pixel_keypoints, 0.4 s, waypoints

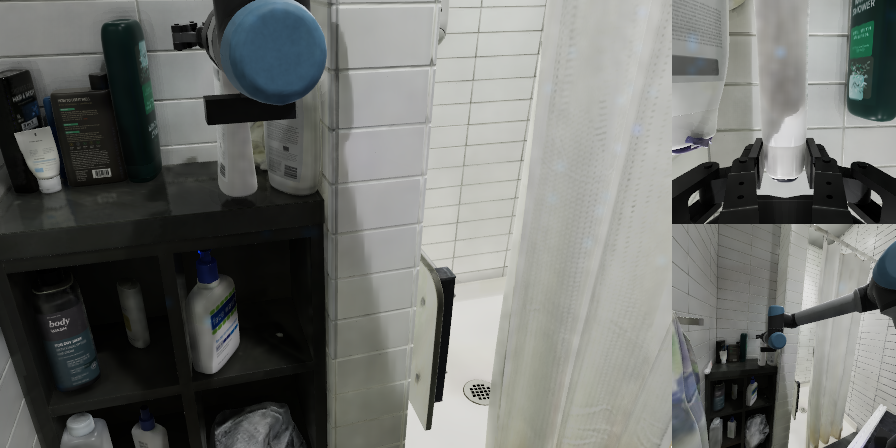R -133 -233 643, -31 -38 87, -95 13 -28, 29. Camera 585, 0 -90 -44

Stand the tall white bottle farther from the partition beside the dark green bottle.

R346218625361209603347209620
